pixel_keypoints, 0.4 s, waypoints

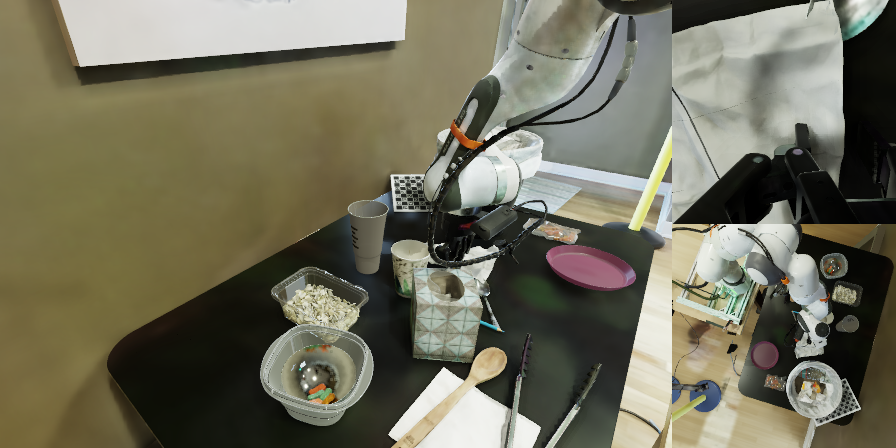R 290 115 919, 3 89 46, -74 34 -59, 37. Camera 553, -3 -89 -46

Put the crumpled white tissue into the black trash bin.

R621508503617568491613573514
